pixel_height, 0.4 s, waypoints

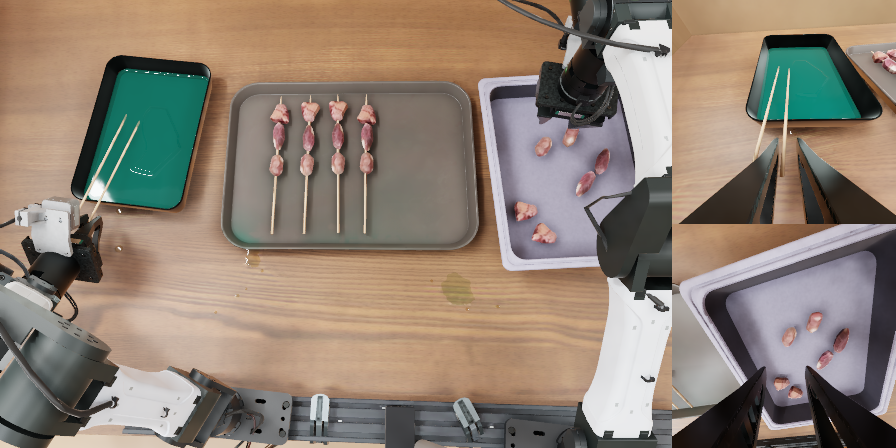R 298 773 403, 0 100 1, 98 0 -21, 40. L -413 823 265, 13 54 83, 99 0 -15, 19. Camera 880, -4 95 30, 100 4 0

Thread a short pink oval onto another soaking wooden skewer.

R552126080499541500500 L090224057499501499501
